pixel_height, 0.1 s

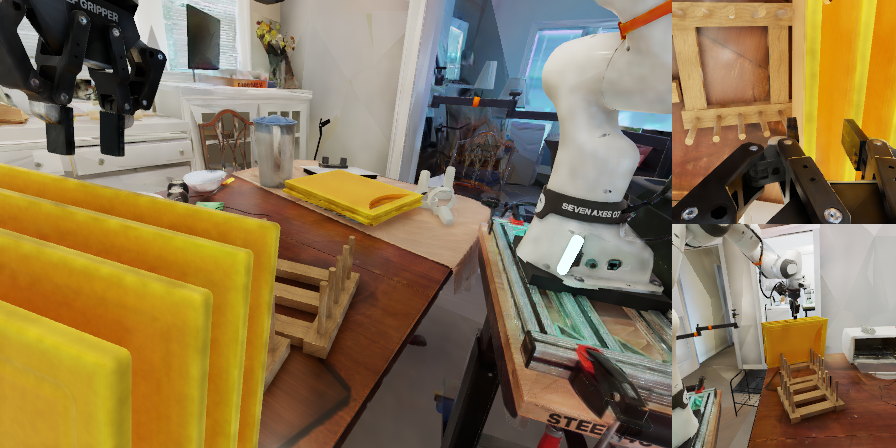R -206 65 281, -7 98 -18, -33 -19 -92, 38. Camera 420, 3 41 91, 100 -7 0

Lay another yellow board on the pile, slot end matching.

R078186317499497500501
